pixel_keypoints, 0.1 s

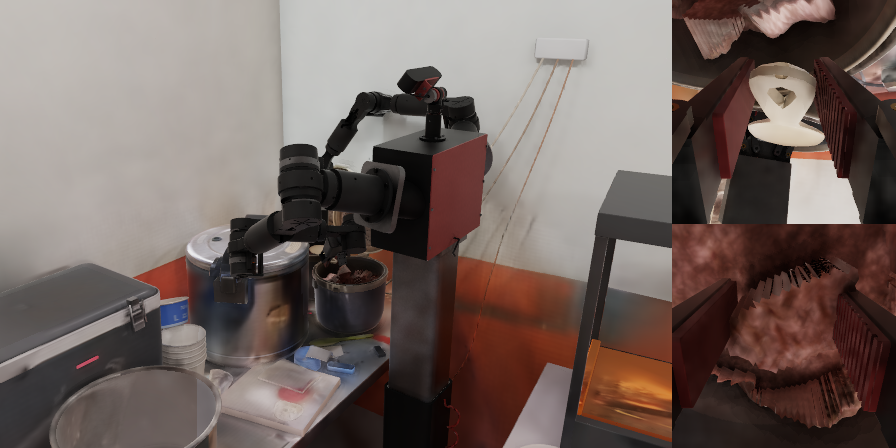R -75 146 2320, 1 94 34, 100 2 -8, 46. L -15 127 2029, -17 38 91, -93 23 -28, 31. Camera 1045, 0 -94 -34

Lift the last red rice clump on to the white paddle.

R480508497470551498490552497 L503538500493557502498554498
